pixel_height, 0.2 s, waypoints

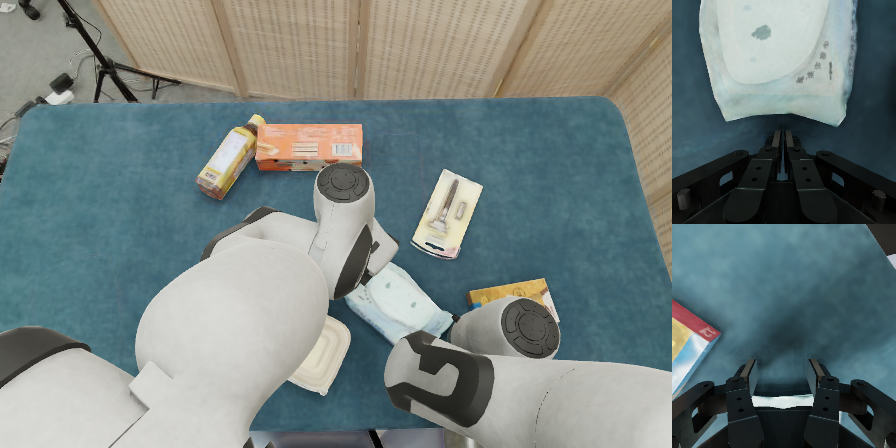R 209 841 89, -4 100 3, -66 0 -75, 46. L 21 841 252, 4 100 -4, -66 0 -75, 3. Camera 867, 0 93 37, 100 0 0

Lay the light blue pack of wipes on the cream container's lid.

R445345024500500500499 L351267025500500500499
